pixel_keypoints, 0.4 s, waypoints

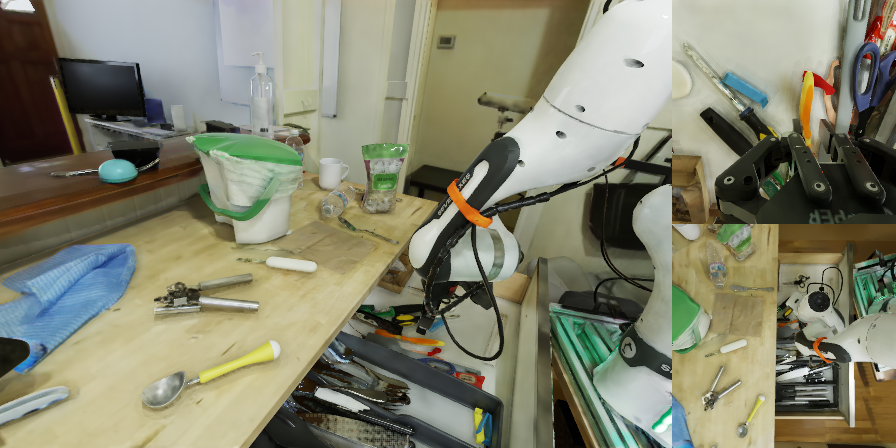R 204 238 761, -14 86 48, -40 40 -82, 27. Camera 410, 5 -89 -45

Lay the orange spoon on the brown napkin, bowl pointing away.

R598607516585655511583673519
